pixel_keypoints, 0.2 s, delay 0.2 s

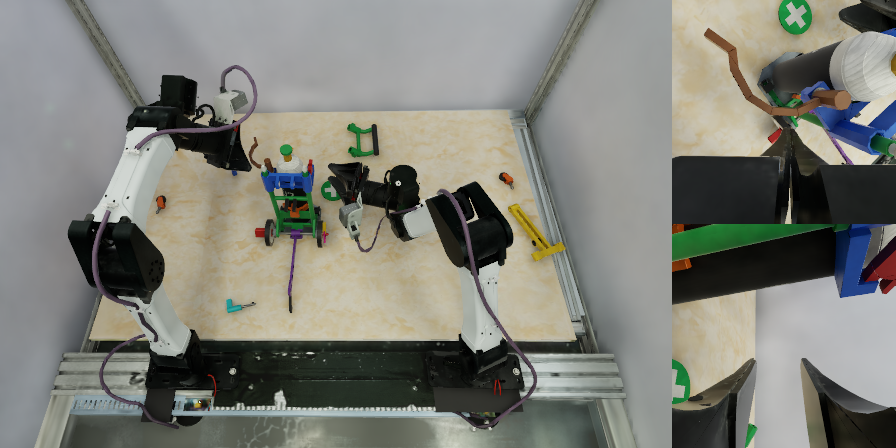R -10 -119 994, -96 -22 16, 2 -65 -76, 36. L -198 -134 916, 64 3 77, 72 32 -61, 0. Camera 946, -4 -49 -87

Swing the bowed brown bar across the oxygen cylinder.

R544442500496441503496412497 L371387522420402519414399519
